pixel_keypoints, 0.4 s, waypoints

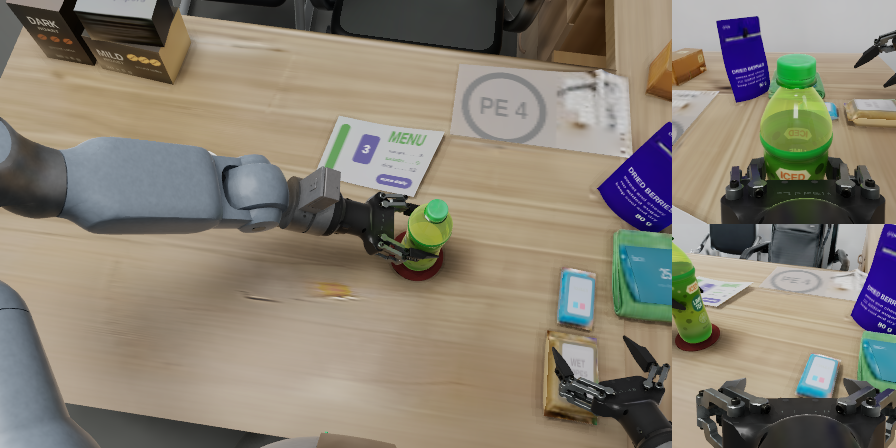R 361 169 809, -13 -54 83, 99 -14 6, 103. L 151 20 874, 89 21 41, -5 93 -35, 60. Camera 924, 0 -35 -94

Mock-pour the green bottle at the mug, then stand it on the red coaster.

L530496503597573497596469510
